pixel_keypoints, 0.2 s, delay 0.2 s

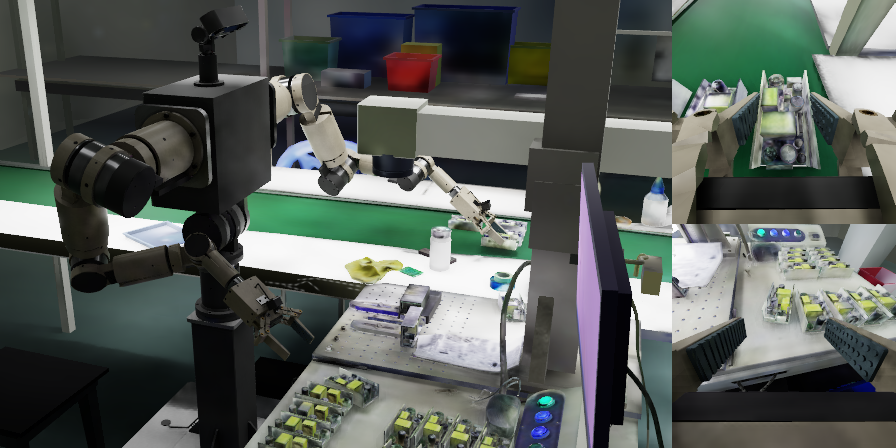R -72 252 1576, 71 66 -26, -53 25 -81, 76. L 482 38 2281, 72 70 -2, -34 33 -88, 49. Camera 833, 0 -94 -34

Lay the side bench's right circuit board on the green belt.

R458628503510677496482704500 L635477500663521508665518492
